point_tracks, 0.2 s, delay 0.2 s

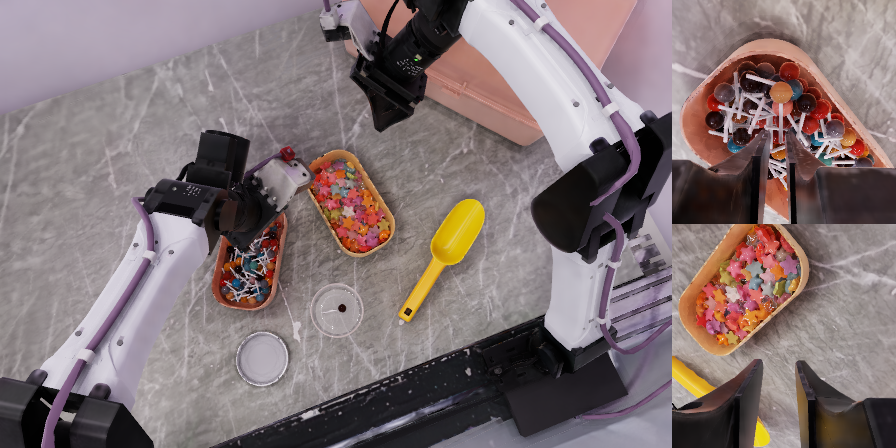R 65 -161 643, -52 34 78, 22 -83 52, 25. L -134 8 718, 26 1 96, 66 73 -19, 13. Camera 752, -1 -24 -97
0: (436.8, 64.7, 0.550)
1: (377.2, 126.4, 0.632)
2: (382.4, 105.3, 0.655)
10: (217.0, 228.5, 0.602)
11: (261.5, 236.1, 0.715)
12: (249.2, 221.5, 0.721)

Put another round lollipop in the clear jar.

0: (436.8, 64.7, 0.550)
1: (377.2, 126.3, 0.632)
2: (382.3, 105.4, 0.655)
10: (221.2, 229.7, 0.603)
11: (264.6, 237.0, 0.716)
12: (252.7, 222.7, 0.722)
